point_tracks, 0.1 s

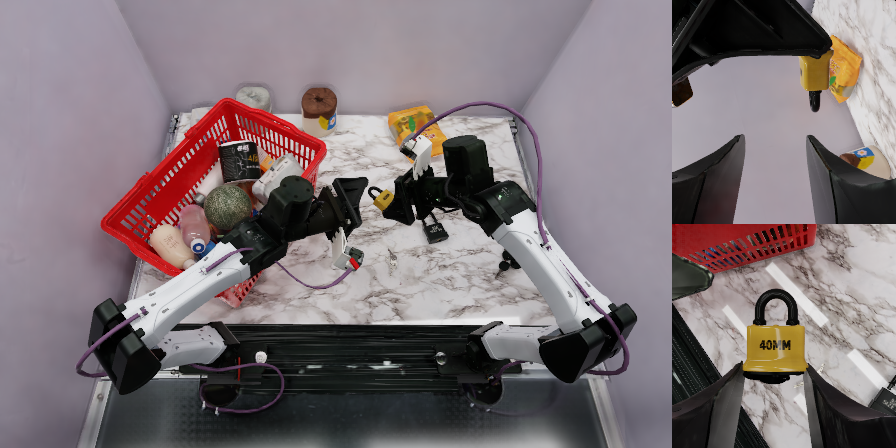R 124 -44 823, -72 -10 68, 61 -56 56, 49. L 47 -62 779, 87 -21 45, -31 48 82, 49. Camera 973, 2 -47 -88
0: (445.3, 207.3, 0.741)
1: (385.3, 212.1, 0.804)
2: (402.2, 195.0, 0.843)
10: (305.8, 204.2, 0.724)
11: (353.3, 202.3, 0.807)
12: (365.7, 183.5, 0.750)

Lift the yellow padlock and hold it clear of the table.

0: (443.0, 202.1, 0.724)
1: (385.5, 199.9, 0.791)
2: (392.0, 192.7, 0.807)
10: (307.0, 206.8, 0.729)
11: (353.8, 205.9, 0.813)
12: (366.6, 186.9, 0.756)
